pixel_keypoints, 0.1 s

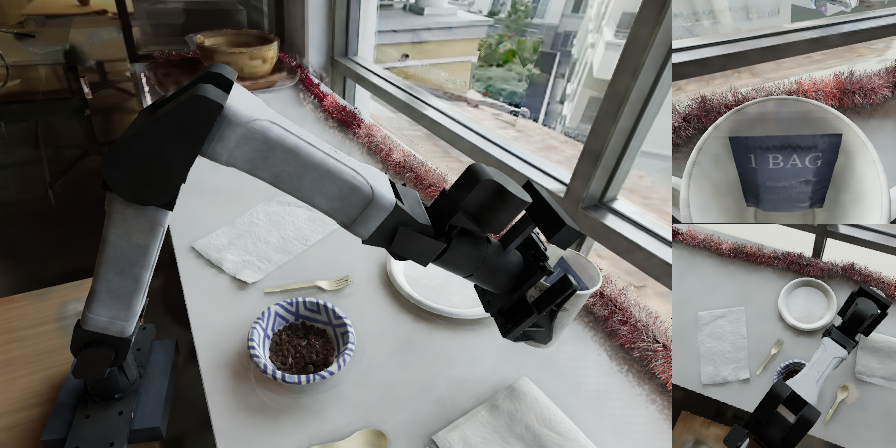R 257 123 557, 86 39 33, 5 58 -81, 67. Camera 507, 4 -82 -58

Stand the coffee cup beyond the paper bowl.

R623594503678606500704677507
